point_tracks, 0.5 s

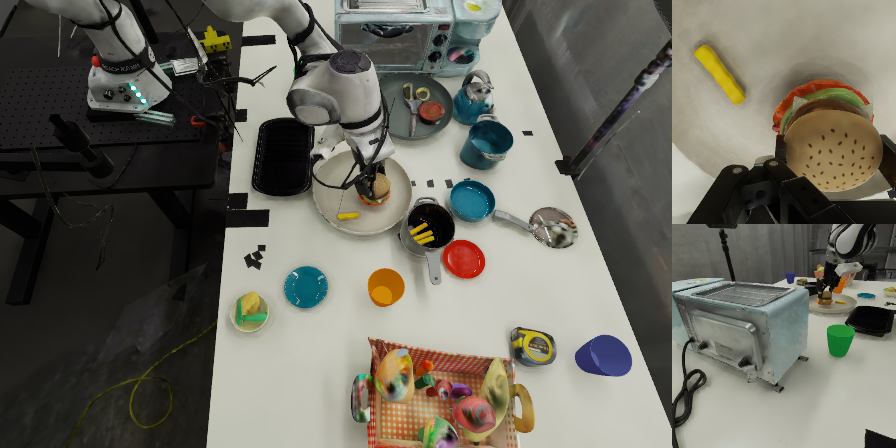R 98 -94 930, 22 54 81, 41 -81 42, 66. Camera 844, 1 -45 -89
0: (368.9, 151.6, 0.832)
1: (369.4, 199.2, 0.912)
2: (382.3, 172.4, 0.948)

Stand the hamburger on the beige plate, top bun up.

0: (370.1, 154.1, 0.839)
1: (373.6, 194.3, 0.928)
2: (380.5, 180.0, 0.947)
